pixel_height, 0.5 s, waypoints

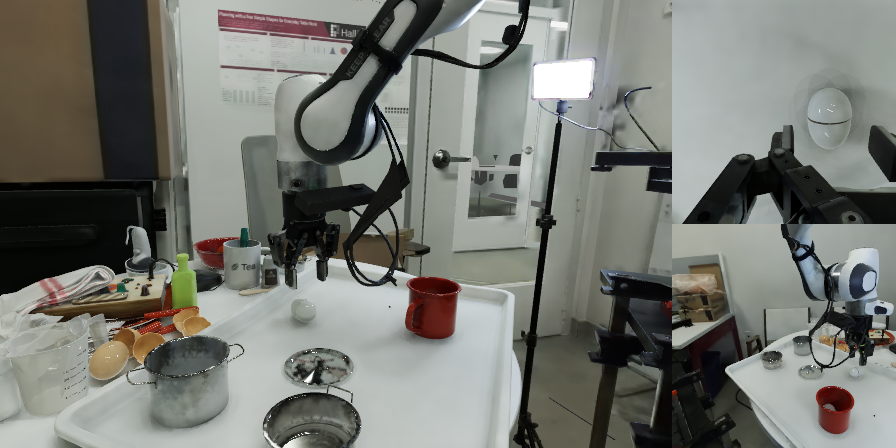R -49 242 694, 3 100 3, -80 4 -60, 59. Camera 323, 0 20 98, 100 -1 0

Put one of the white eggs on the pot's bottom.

R305308028496491503499
